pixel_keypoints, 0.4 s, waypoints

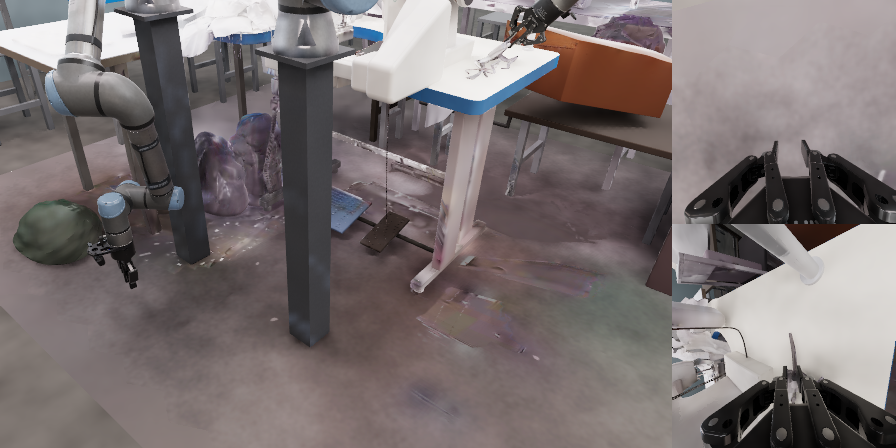R 528 -551 1573, -53 42 74, 58 81 -5, 17. L -684 193 1728, -2 84 55, -63 -44 64, 40. Camera 1213, 2 -83 -55

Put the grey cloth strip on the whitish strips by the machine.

R705188506671226506676235506 L289543500294581498299592502
